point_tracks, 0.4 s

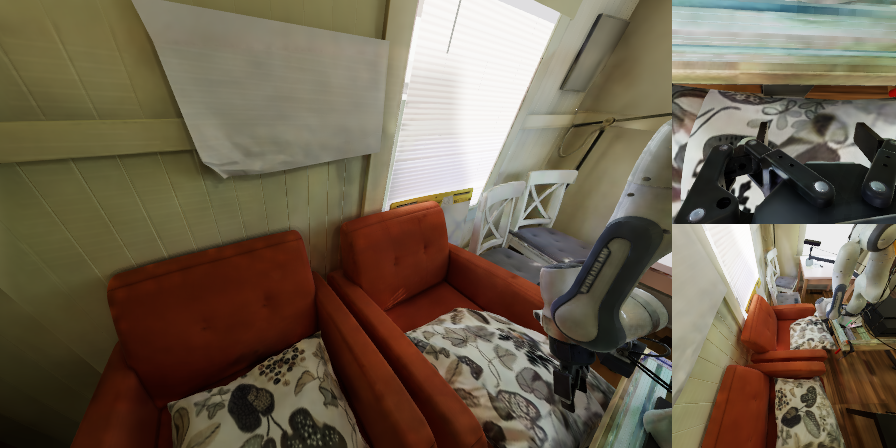R 599 442 529, 14 99 4, -87 14 -47, 87. Camera 548, 3 -86 -52
0: (570.4, 354.1, 0.524)
1: (582.1, 389.5, 0.554)
2: (567.2, 412.3, 0.504)

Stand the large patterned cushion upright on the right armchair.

0: (573.3, 360.7, 0.522)
1: (584.9, 395.8, 0.552)
2: (570.1, 419.4, 0.502)
